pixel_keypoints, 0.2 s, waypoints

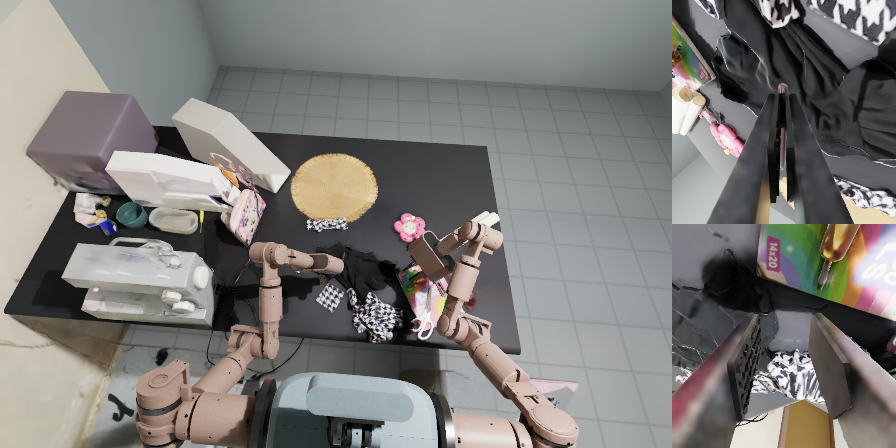R 264 174 1268, -35 48 80, 54 80 -25, 29. L 8 165 1271, 52 25 82, -85 8 52, 2. Camera 1299, 1 -49 -87

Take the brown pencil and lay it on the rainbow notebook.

R593552501571566499577579501 L500573477519582472521582476
